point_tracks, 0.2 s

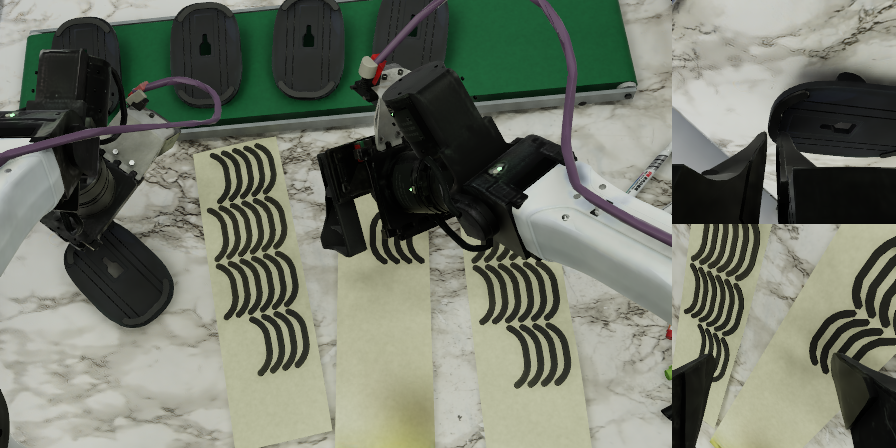R 30 -6 833, -55 -1 84, 80 -30 52, 87. L -282 8 881, -14 18 97, 82 57 1, 9. Camera 852, -9 -38 -92
0: (441.1, 218.6, 0.733)
1: (323.1, 234.5, 0.806)
2: (404.2, 203.8, 0.861)
10: (56.0, 210.2, 0.764)
11: (88.8, 239.1, 0.881)
12: (66.6, 223.6, 0.881)

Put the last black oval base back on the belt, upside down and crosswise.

0: (400.6, 226.6, 0.727)
1: (284.1, 234.7, 0.799)
2: (367.5, 197.2, 0.852)
10: (43.4, 198.8, 0.740)
11: (80.0, 227.2, 0.858)
12: (57.0, 211.2, 0.858)
